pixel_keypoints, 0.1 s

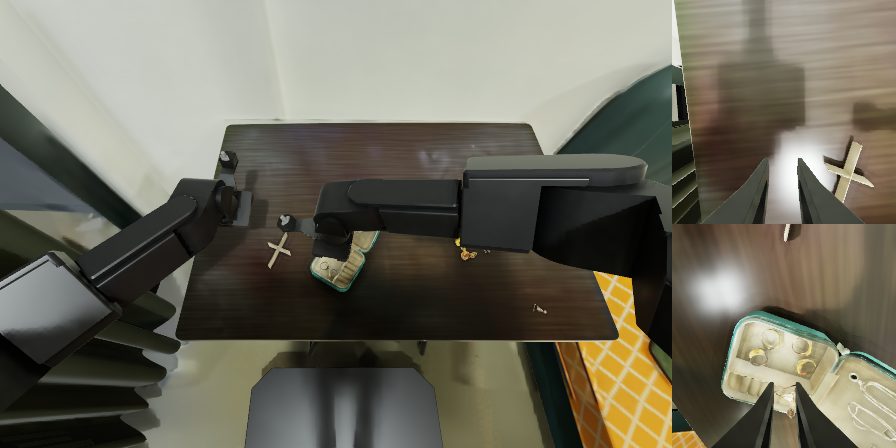R -3 57 625, -1 49 87, 19 -85 48, 16. L -208 -19 644, 2 14 99, 100 7 -3, 21. Base. Camera 637, 0 -50 -87

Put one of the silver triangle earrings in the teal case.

R499498509497549510499530505 L381469500416488500394486500 B500500500
